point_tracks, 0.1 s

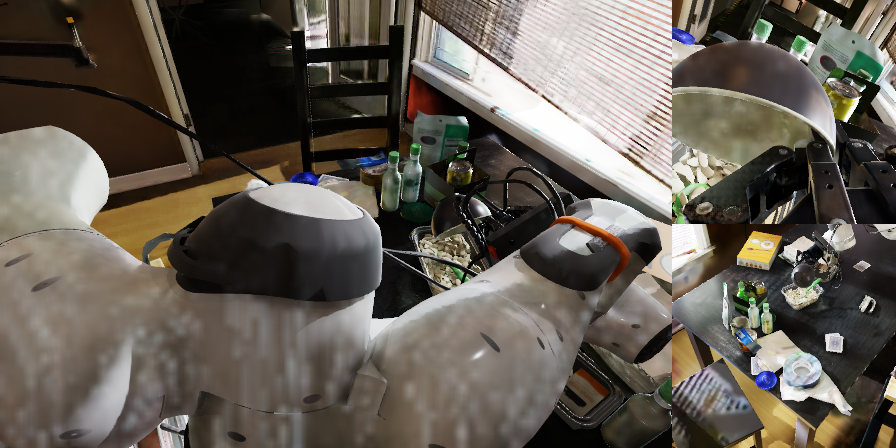R 291 -23 729, -27 -48 83, 83 -55 -5, 9. Camera 631, -2 -76 -65
0: (527.4, 244.6, 0.629)
1: (478.4, 216.2, 0.730)
2: (491.0, 208.1, 0.728)

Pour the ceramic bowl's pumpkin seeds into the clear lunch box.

0: (524.9, 241.0, 0.631)
1: (477.2, 211.3, 0.729)
2: (486.0, 205.7, 0.729)
